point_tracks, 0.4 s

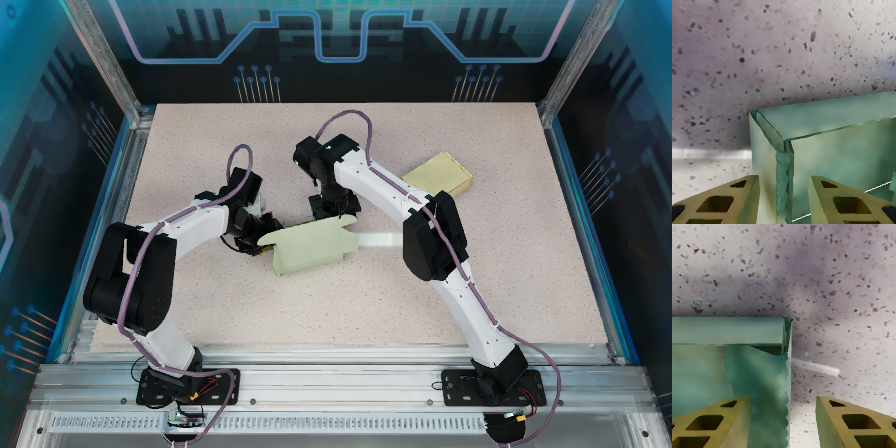R -3 2 1032, -1 53 85, 96 -24 16, 32. L -141 44 1025, 37 31 88, 87 -43 -22, 26. Camera 946, 0 -50 -86
0: (334.8, 194.4, 0.930)
1: (323.7, 227.5, 1.028)
2: (345.3, 222.1, 1.036)
10: (245.9, 227.5, 0.920)
11: (283.1, 238.9, 1.020)
12: (266.4, 247.4, 1.031)

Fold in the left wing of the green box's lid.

0: (334.5, 200.3, 0.950)
1: (328.0, 232.1, 1.048)
2: (342.3, 228.5, 1.053)
10: (245.9, 227.6, 0.921)
11: (283.2, 239.0, 1.020)
12: (266.2, 247.6, 1.031)
